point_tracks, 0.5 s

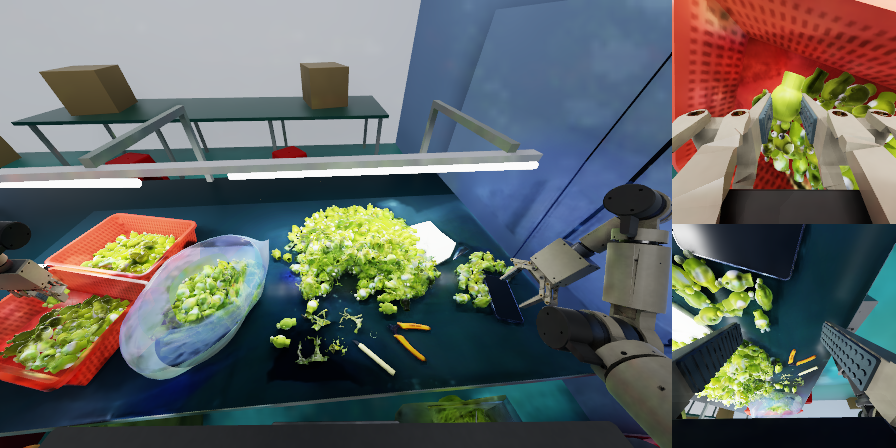R 492 192 612, -37 70 60, 3 66 -75, 76. L -829 218 643, -23 65 73, 96 3 28, 26. Base. Head 0 41. Camera 679, 0 -75 -66
0: (553.4, 267.7, 0.539)
1: (501.5, 278.2, 0.648)
2: (523.1, 308.8, 0.576)
10: (22.0, 279.0, 0.556)
11: (65.1, 297.4, 0.650)
12: (44.6, 298.4, 0.637)
base: (0.000, 0.000, 0.000)
head: (-0.001, 0.720)

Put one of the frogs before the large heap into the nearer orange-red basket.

10: (28.5, 284.4, 0.569)
11: (68.5, 301.8, 0.662)
12: (51.1, 302.8, 0.651)
base: (0.000, 0.000, -0.001)
